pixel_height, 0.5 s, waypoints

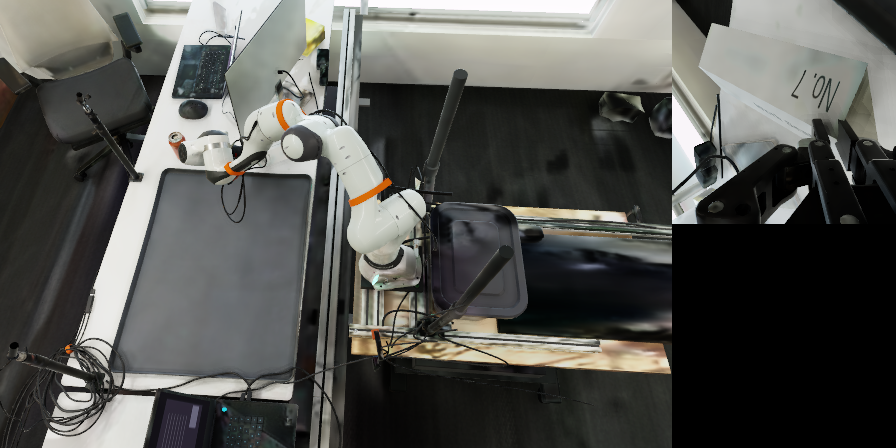R -324 1403 1050, 58 67 46, -63 73 -26, 14. Camera 1481, 0 89 46, 100 0 0

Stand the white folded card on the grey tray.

R256159127504501490486
